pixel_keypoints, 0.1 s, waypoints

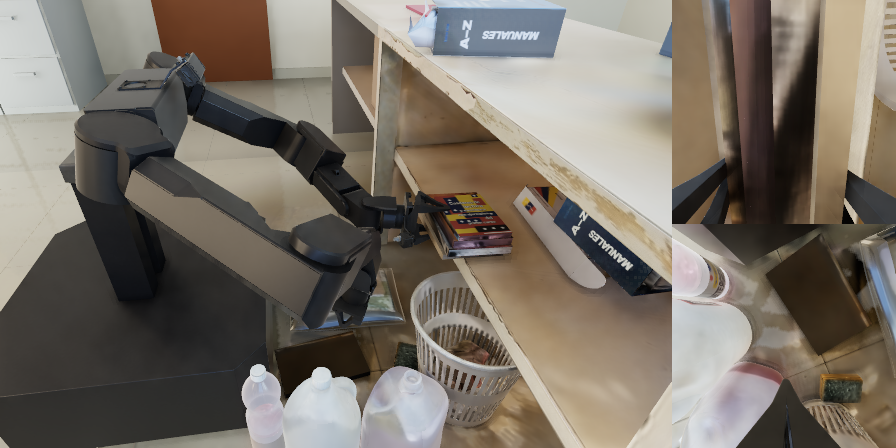R 17 218 922, -23 79 57, 28 -51 82, 0. L 245 -9 967, 100 8 -4, -4 83 56, 63. Camera 573, 0 -83 -56

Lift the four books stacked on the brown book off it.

R523590501506652500509643500 L554489501603510493608481510
